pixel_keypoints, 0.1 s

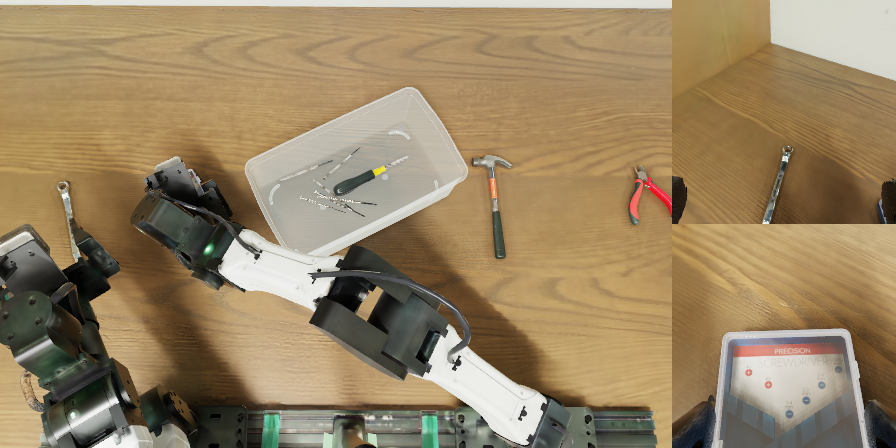R -249 -40 925, -37 -42 83, 87 -47 15, 69. L -369 29 704, -52 -67 53, 84 -51 18, 93. Camera 903, 0 -31 -95

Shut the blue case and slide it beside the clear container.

R365510515332482515373449513 L232643500251499501163571499
